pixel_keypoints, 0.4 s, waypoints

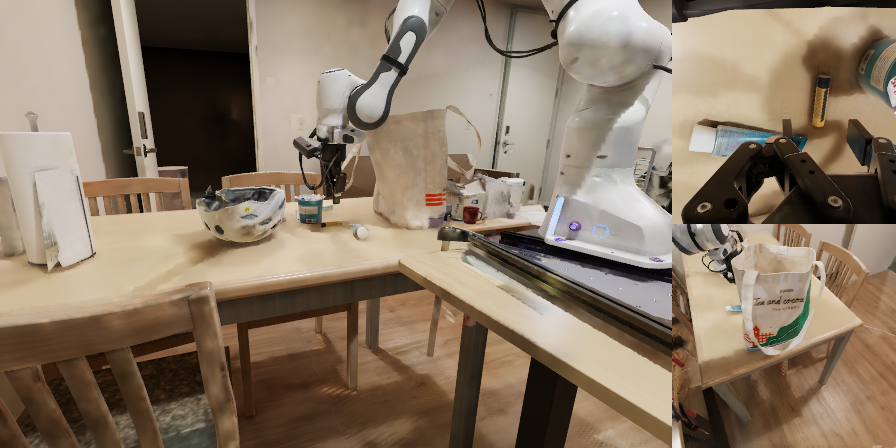R -10 -80 996, -1 89 46, -39 -42 82, 51. Camera 287, 0 -96 -26

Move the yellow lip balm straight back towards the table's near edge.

R494405509498469510490456509
